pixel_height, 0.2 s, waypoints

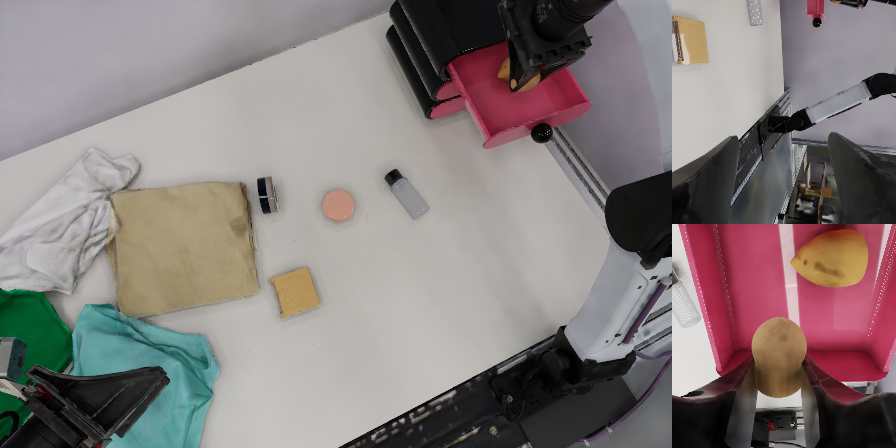R 267 536 403, -10 96 25, 94 1 34, 30. L -208 538 -1, 57 25 79, 27 -96 11, 63. Camera 751, 0 95 32, 100 0 0

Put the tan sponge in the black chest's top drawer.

R524079213498500499495 L152378213500501500501
